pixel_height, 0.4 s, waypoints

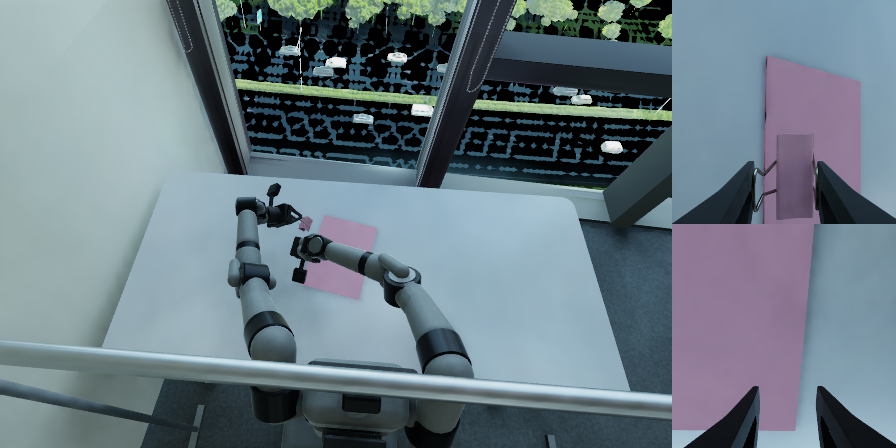R -64 1191 605, 10 94 33, -96 1 27, 30. L -119 1147 722, 70 64 32, 71 -68 -19, 32. Camera 1259, 2 85 52, 100 -2 0

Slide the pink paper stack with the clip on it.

R311260017499499502499 L296218111500500500495
